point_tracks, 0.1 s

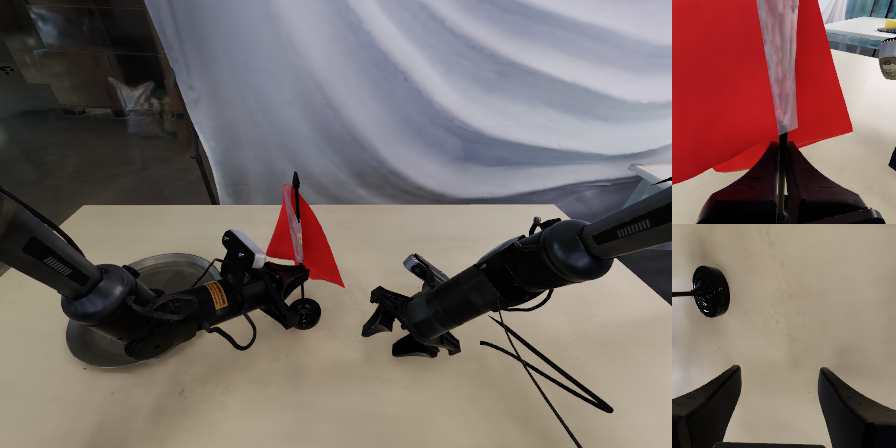R 78 184 479, -59 57 57, 78 57 24, 58. L -61 84 500, 73 -16 67, 65 46 -60, 4. Camera 484, 2 -80 -60
0: (444.2, 307.2, 0.412)
1: (366.3, 326.3, 0.470)
2: (402.2, 349.5, 0.489)
10: (231.1, 296.9, 0.420)
11: (304.1, 278.1, 0.493)
12: (295.7, 270.0, 0.507)

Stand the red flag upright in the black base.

0: (444.2, 307.2, 0.412)
1: (366.1, 326.1, 0.470)
2: (402.4, 349.5, 0.489)
10: (231.7, 297.9, 0.421)
11: (303.7, 278.9, 0.496)
12: (296.9, 272.2, 0.508)
